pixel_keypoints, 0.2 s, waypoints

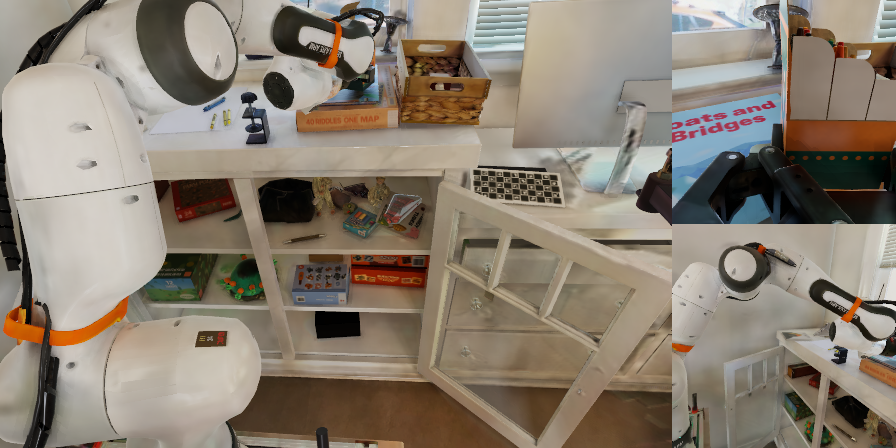R 57 -387 992, 47 -43 77, 88 27 -39, 57. Camera 853, -7 -76 -64

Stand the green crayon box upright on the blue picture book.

R500278512510264508535268512
